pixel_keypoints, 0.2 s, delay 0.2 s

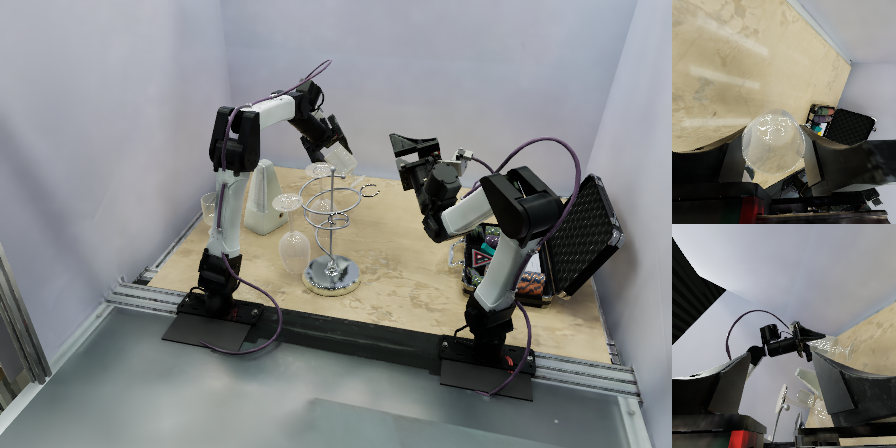R 153 -180 1262, -14 -81 57, 25 53 81, 88. L 8 -190 1484, 53 38 76, 78 -56 -27, 66. Camera 859, 0 -83 -55

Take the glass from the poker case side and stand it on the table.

L480380516507403528483413524
